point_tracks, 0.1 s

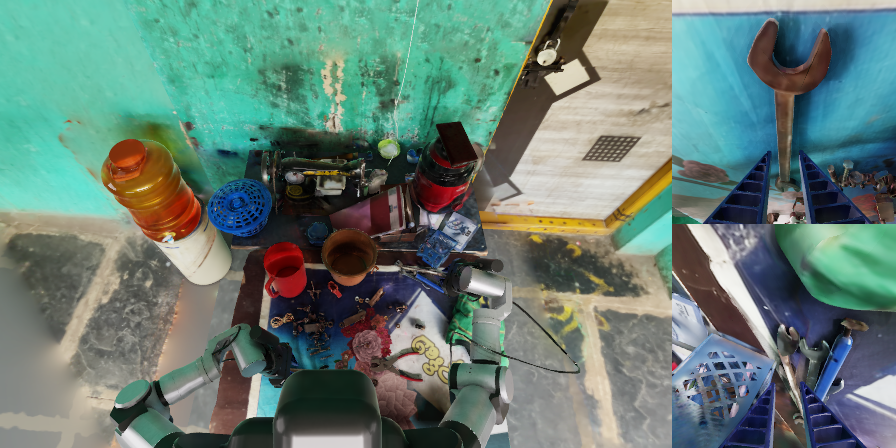R 360 172 1349, -8 6 100, -40 91 -8, 24. L -125 450 1235, 33 49 81, 5 -86 50, 28. Camera 1310, -1 -50 -87
0: (456.5, 277.9, 1.229)
1: (445.5, 269.1, 1.350)
2: (440.6, 281.3, 1.347)
10: (278.1, 361.7, 1.138)
11: (296.1, 361.8, 1.247)
12: (294.6, 378.0, 1.223)

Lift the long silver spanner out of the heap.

0: (455.8, 277.8, 1.234)
1: (444.9, 269.2, 1.356)
2: (440.1, 281.1, 1.352)
10: (278.0, 361.7, 1.138)
11: (296.0, 361.7, 1.247)
12: (294.5, 378.2, 1.223)
